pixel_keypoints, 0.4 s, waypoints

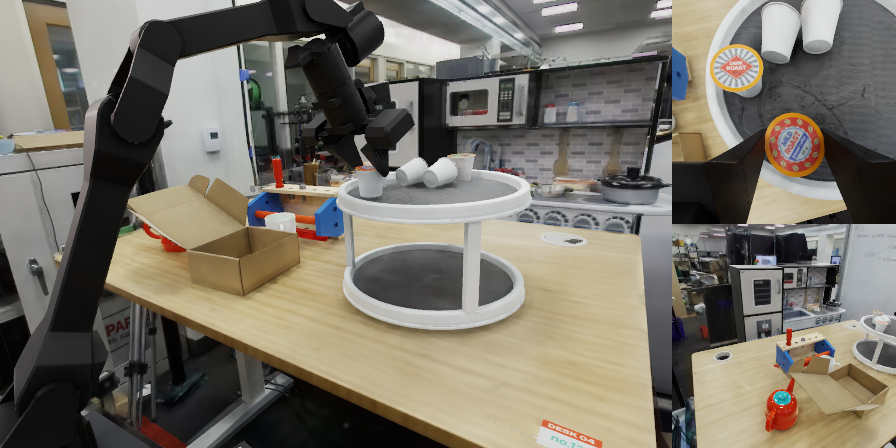R 55 -88 608, 42 73 54, 65 17 -74, 45. Camera 318, -7 -96 -29

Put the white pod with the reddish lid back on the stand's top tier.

R504321503522421498548425505
